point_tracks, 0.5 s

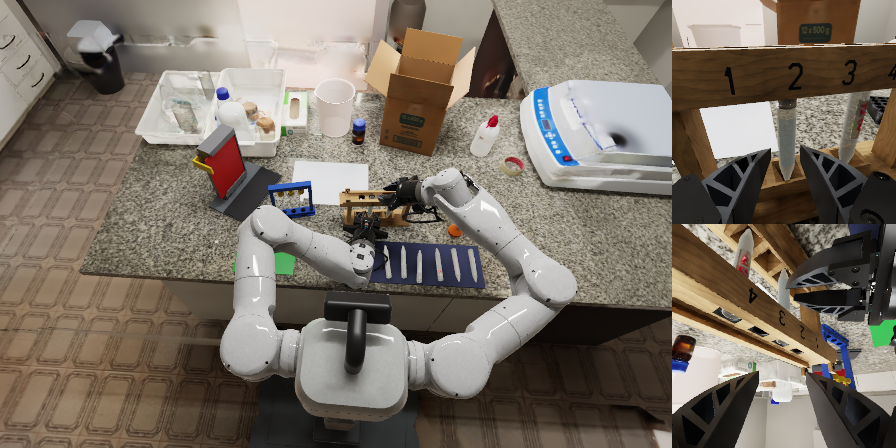R 147 -103 1131, -62 -4 78, -60 67 -44, 40. L 114 -33 1234, 19 -66 73, 98 18 -9, 35. Camera 1079, 1 -54 -84
0: (412.1, 190.3, 1.037)
1: (387.4, 185.6, 1.144)
2: (377.2, 197.5, 1.117)
10: (364.5, 238.1, 1.146)
11: (376.8, 215.8, 1.232)
12: (361.1, 213.0, 1.237)

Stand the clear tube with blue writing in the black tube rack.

0: (412.2, 190.3, 1.036)
1: (387.5, 185.6, 1.144)
2: (377.3, 197.5, 1.117)
10: (365.5, 234.3, 1.162)
11: (372.5, 211.7, 1.249)
12: (366.9, 210.7, 1.251)
